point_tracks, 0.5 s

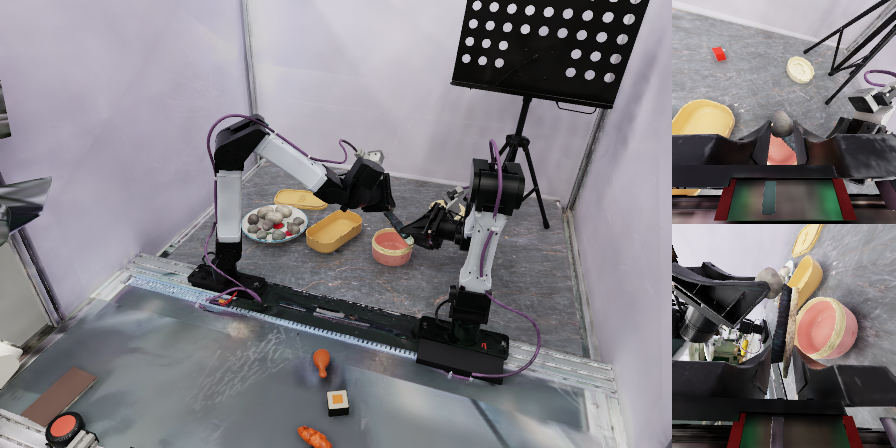R 191 21 1236, -81 -20 56, 37 56 74, 32. L 142 -59 1278, 51 -15 84, 85 -2 -52, 33. Camera 817, 0 -83 -56
0: (448.8, 241.7, 1.169)
1: (404.3, 226.5, 1.216)
2: (409.3, 237.2, 1.255)
10: (367.1, 208.3, 1.177)
11: (395.5, 202.6, 1.264)
12: (378.1, 203.4, 1.292)

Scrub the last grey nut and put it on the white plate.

0: (448.8, 240.2, 1.170)
1: (406.1, 228.2, 1.230)
2: (408.0, 232.3, 1.245)
10: (370.2, 220.9, 1.134)
11: (398.6, 217.7, 1.221)
12: (392.2, 217.2, 1.234)
